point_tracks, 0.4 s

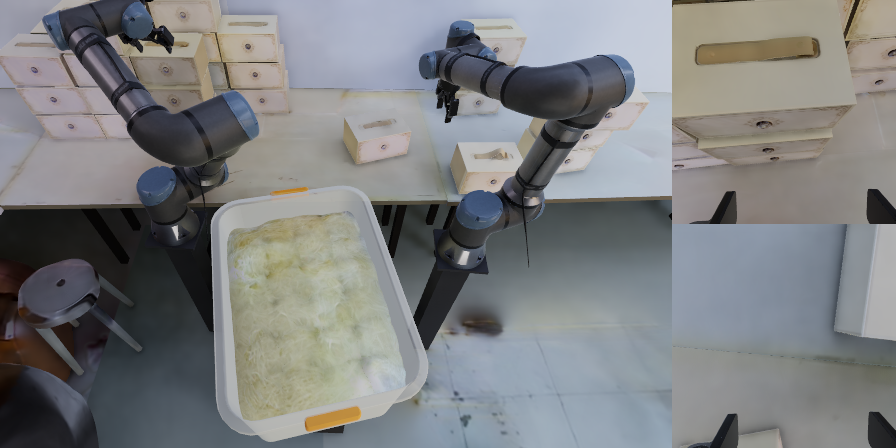R 393 -397 1439, 3 64 77, 15 76 -64, 87. L -563 -543 1235, 1 18 98, 100 5 -2, 88. Camera 1057, 2 -63 -78
0: (449.7, 85.5, 1.347)
1: (438.6, 107.0, 1.473)
2: (448.2, 124.1, 1.405)
10: (137.4, 24.8, 1.117)
11: (173.6, 51.5, 1.234)
12: (139.6, 50.0, 1.235)

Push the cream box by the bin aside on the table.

0: (398.0, 82.9, 1.374)
1: (391.8, 104.0, 1.500)
2: (401.2, 120.4, 1.433)
